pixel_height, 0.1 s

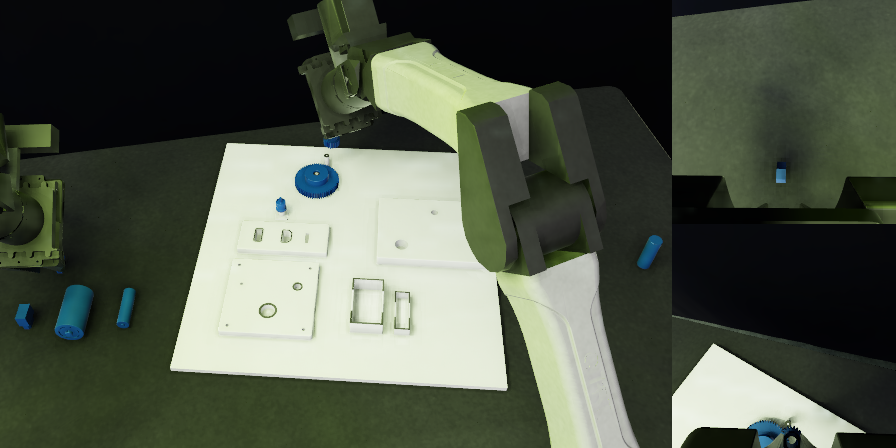R -7 637 728, -29 70 65, 91 0 41, 13. L -352 672 525, -3 84 54, 100 1 5, 27. Camera 717, 0 75 66, 100 0 0

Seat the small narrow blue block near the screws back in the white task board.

R330141064499501499487 L042256063505503499501
